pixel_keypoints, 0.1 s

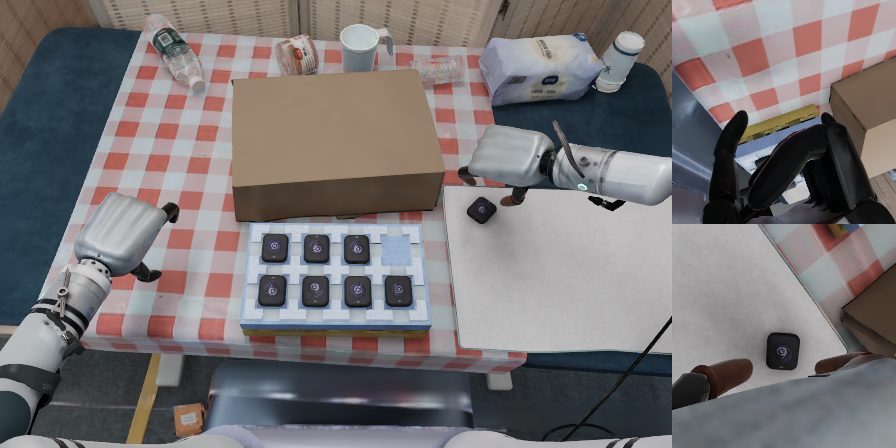R 251 -56 756, -2 50 87, -78 -55 30, 47, tips -5 88 130, -13 126 157, -17 76 90, -33 82 79, -47 83 64. L -258 33 686, 43 31 85, 20 -95 24, 74, tips 30 82 134, 44 144 144, 33 86 79, 49 84 69, 60 88 52. Camera 723, 2 -50 -87

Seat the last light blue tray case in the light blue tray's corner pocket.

R678384542672470535635434538t500500500i500500500m500500500 L257495500337490499318577501t500500500i500501500
